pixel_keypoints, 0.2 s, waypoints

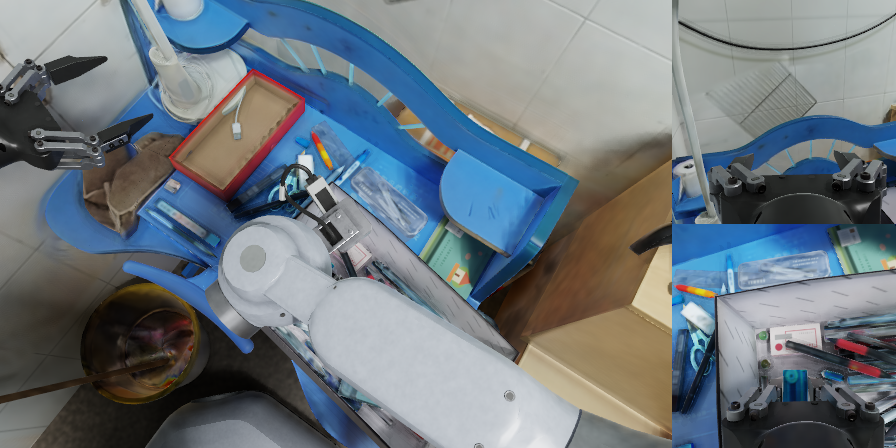R -20 60 723, 12 8 99, 65 75 -14, 27. L -223 -144 529, 74 -50 45, 64 73 -24, 90. Camera 780, 1 -32 -95

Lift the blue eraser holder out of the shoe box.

R470562481477546483493573485
